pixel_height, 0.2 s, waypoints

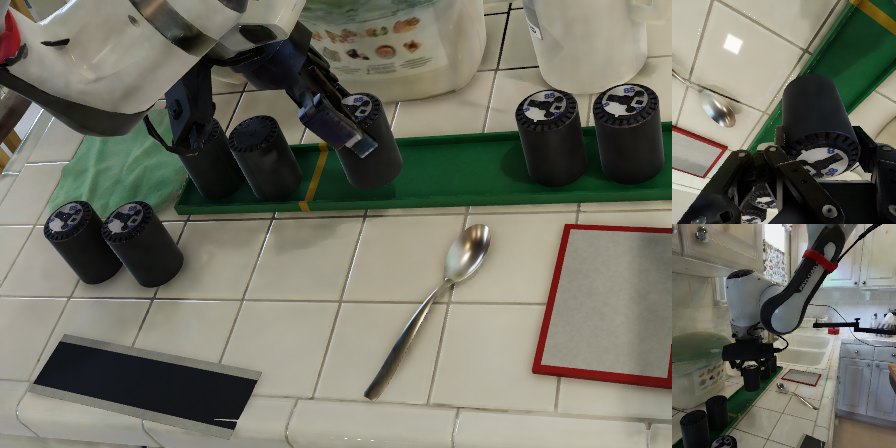R -172 591 701, 34 94 8, -25 1 97, 61. Camera 708, -23 70 68, 95 31 0

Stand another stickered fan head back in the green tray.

R392112123500497501459
